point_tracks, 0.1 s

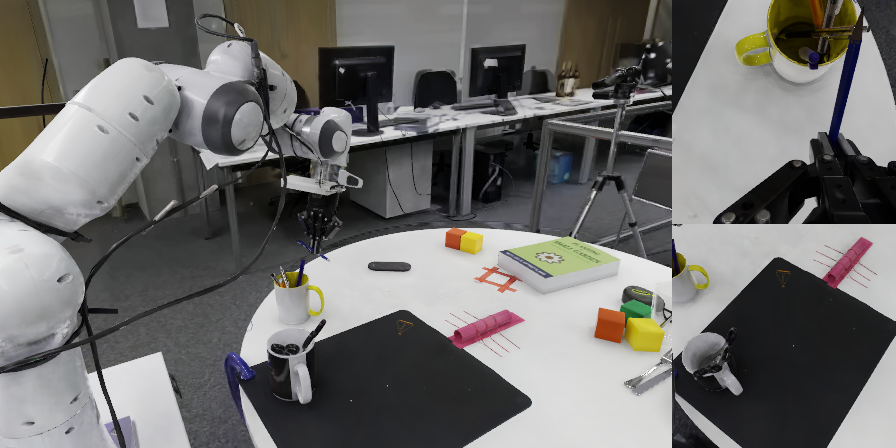R -52 64 1152, -16 98 11, -82 -19 53, 7. Camera 615, -3 -93 -37
0: (322.7, 202.2, 1.140)
1: (319.5, 250.9, 1.145)
2: (310.8, 248.5, 1.159)

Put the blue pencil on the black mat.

0: (321.0, 200.9, 1.135)
1: (315.9, 249.6, 1.139)
2: (309.3, 247.8, 1.150)
